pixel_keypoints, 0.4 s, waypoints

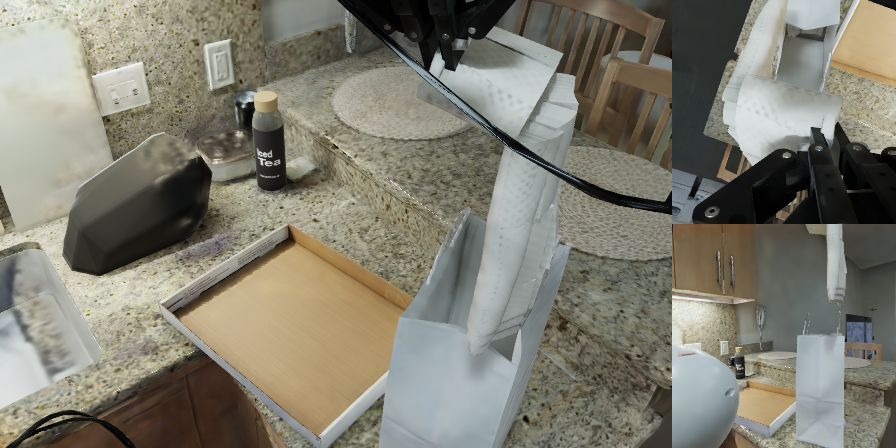R 74 -115 431, 31 50 81, -88 -18 44, 9. Camera 867, 0 -78 -62

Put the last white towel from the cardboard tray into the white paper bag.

R629095492668290488639286481
